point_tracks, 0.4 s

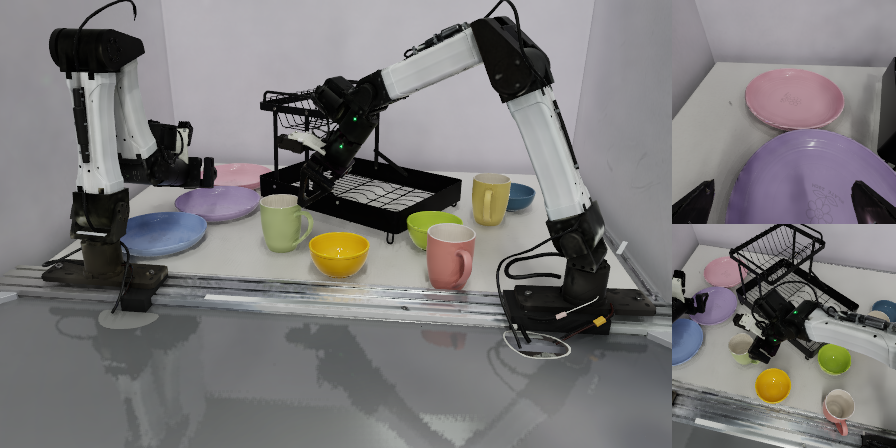R -48 -62 1141, -53 72 45, -27 36 -89, 95. L -329 -118 1342, 16 -6 99, 99 3 -16, 95. Camera 498, 0 -92 -38
0: (344.1, 144.9, 1.087)
1: (319.9, 183.9, 1.192)
2: (302.0, 202.3, 1.089)
10: (170.9, 171.3, 1.224)
11: (217.5, 173.5, 1.333)
12: (170.1, 172.5, 1.351)

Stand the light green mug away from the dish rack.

0: (336.4, 145.3, 1.087)
1: (310.1, 183.4, 1.191)
2: (293.5, 202.1, 1.087)
